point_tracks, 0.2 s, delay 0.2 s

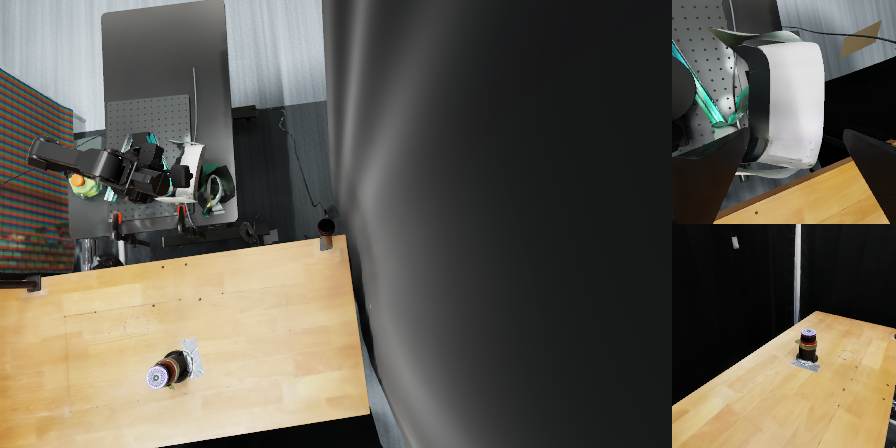R -465 -143 1058, 29 -15 95, 96 8 -28, 86. Camera 1259, 0 -16 -99
0: (145.0, 176.3, 0.945)
1: (162.3, 174.4, 1.073)
2: (192.5, 175.9, 1.044)

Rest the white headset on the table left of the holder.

0: (154.1, 173.3, 0.959)
1: (164.7, 170.9, 1.084)
2: (197.2, 173.4, 1.067)
